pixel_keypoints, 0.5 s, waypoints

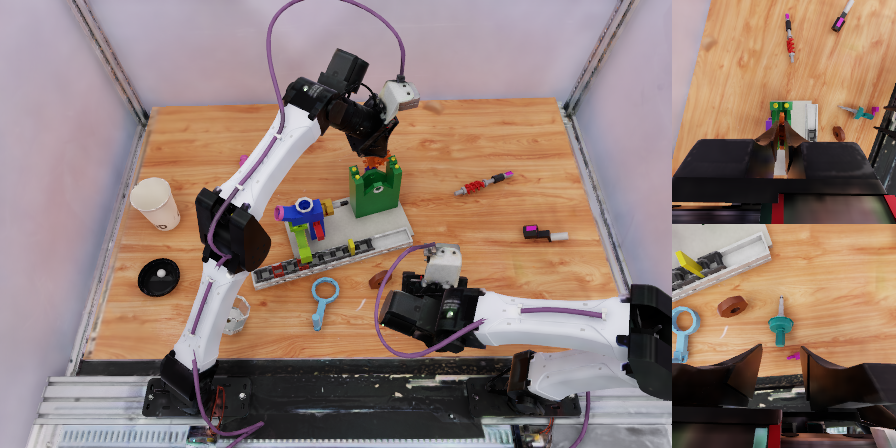R 178 157 920, 9 -25 96, 99 7 -8, 58. L 94 -150 954, 72 17 67, 29 81 -51, 8. Camera 955, -4 -51 -86

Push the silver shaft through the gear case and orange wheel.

R598663500572616500609620500 L504362500548394502545383498
